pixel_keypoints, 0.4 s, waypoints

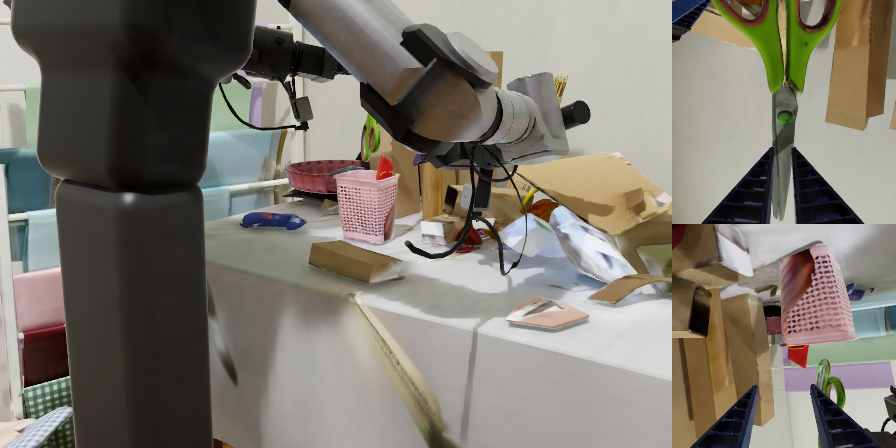R 162 -106 1331, -43 21 88, -90 1 -44, 46. L 67 -273 1381, 95 18 26, -24 -11 96, 17. Camera 350, 0 -97 -22

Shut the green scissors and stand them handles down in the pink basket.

R631379500608410501575409499 L476309513537331507539330519
